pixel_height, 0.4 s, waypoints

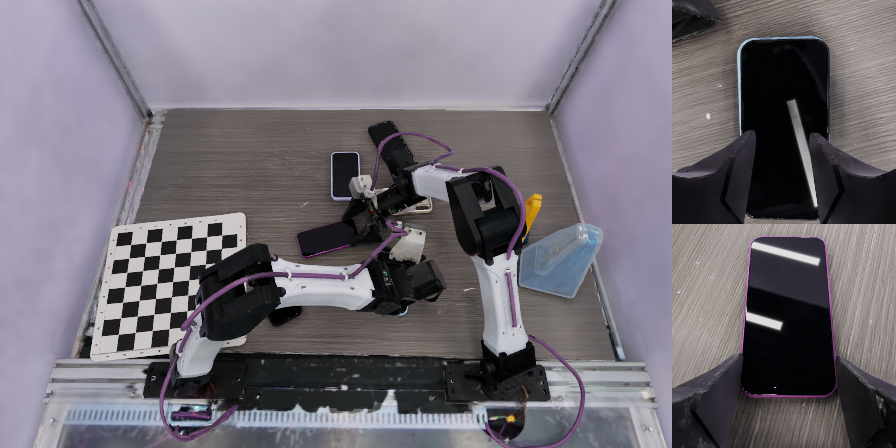R 11 934 523, -90 35 -26, -27 2 96, 71. L 110 909 388, 19 68 71, 96 2 -27, 42. Camera 956, -2 87 50, 100 2 0

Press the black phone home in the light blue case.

R350229024500500501460 L396276047501500500478
